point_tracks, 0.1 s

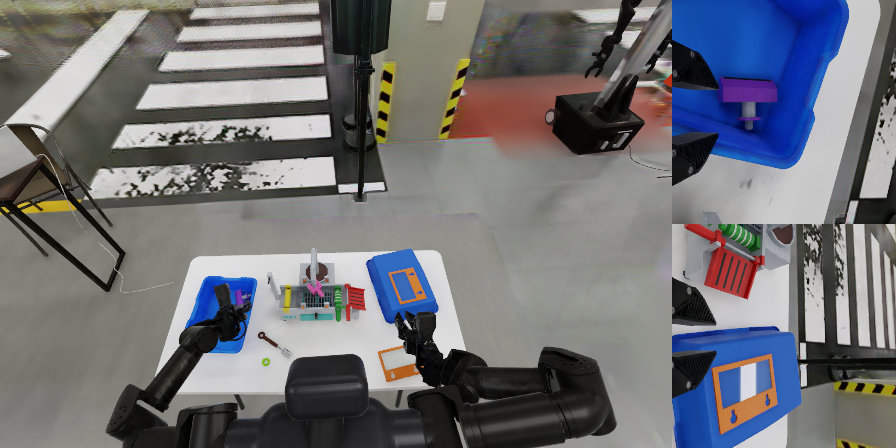R 230 317 1116, -12 -29 95, 99 -7 11, 22. L -380 328 1307, -10 -1 100, 95 -29 9, 38. Camera 1304, -2 -64 -77
0: (415.6, 338.5, 1.003)
1: (397.2, 317.1, 1.114)
2: (409.0, 315.9, 1.118)
10: (235.0, 314.1, 1.187)
11: (248.4, 303.5, 1.310)
12: (234.4, 307.9, 1.304)

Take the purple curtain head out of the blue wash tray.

0: (415.5, 338.5, 1.003)
1: (397.1, 317.1, 1.114)
2: (408.9, 315.9, 1.119)
10: (232.5, 311.1, 1.198)
11: (245.9, 301.2, 1.321)
12: (231.9, 305.9, 1.315)
